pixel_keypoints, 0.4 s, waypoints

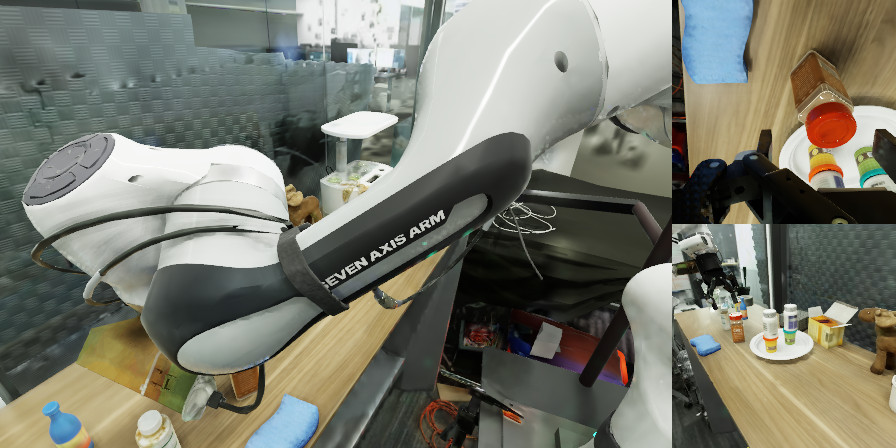R -147 174 489, 10 63 77, -93 -22 30, 70. Camera 530, 0 -87 -49

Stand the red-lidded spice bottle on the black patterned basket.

R357626523422685526368662523
